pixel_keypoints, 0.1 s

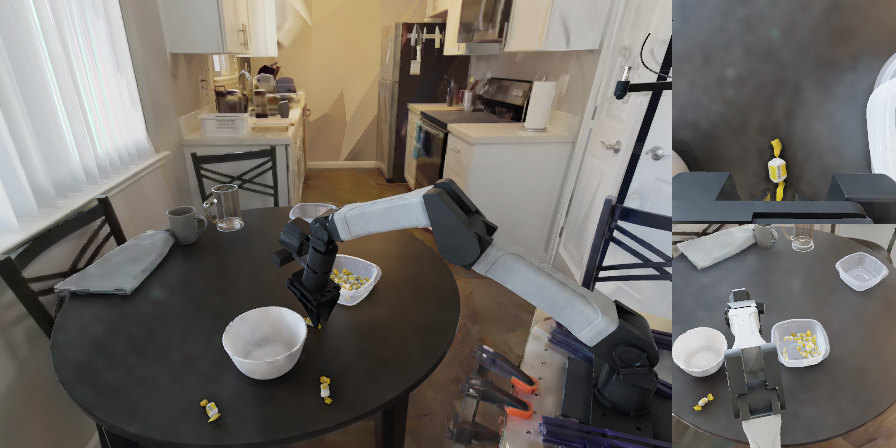R -34 221 826, -22 79 57, 68 -30 68, 26. Camera 560, 0 -91 -41

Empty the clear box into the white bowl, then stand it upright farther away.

R507547451481609457493599455
